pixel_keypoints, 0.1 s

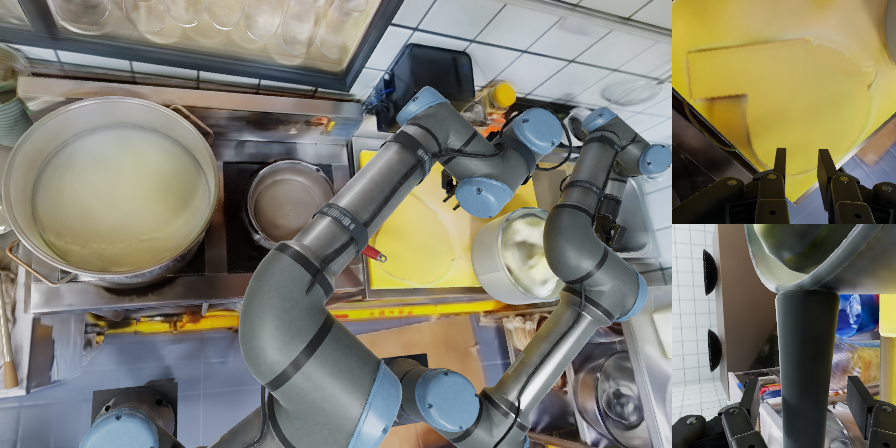R 734 90 1192, -23 97 5, -31 -12 94, 62. L 265 -52 943, -18 31 93, 77 64 -7, 23. Camera 1036, 31 -27 -91

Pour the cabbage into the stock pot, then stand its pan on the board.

R766486499768550498743543498 L643434499623474499612459499
